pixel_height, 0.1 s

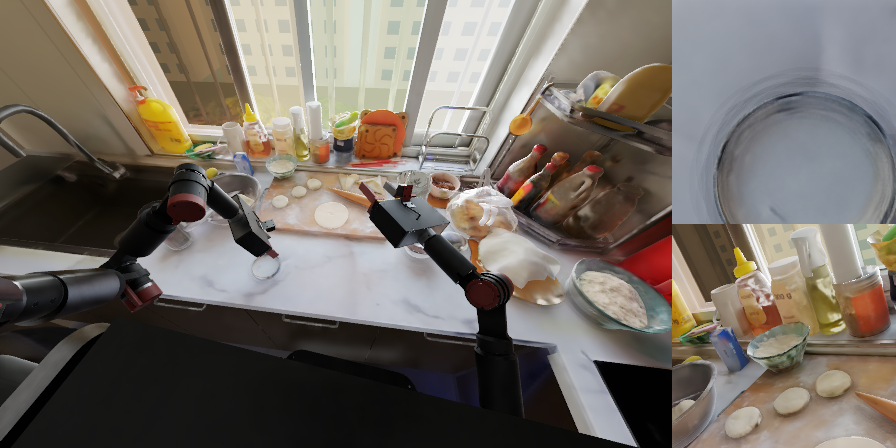R 92 353 407, -49 -1 87, 82 36 46, 70. L -197 544 379, 25 96 14, 49 0 -87, 64. Base. Head 12 50. Camera 625, -1 76 64, 100 1 0

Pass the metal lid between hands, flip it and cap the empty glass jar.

R377188272500500500500 L264251068495500508506 B500500500
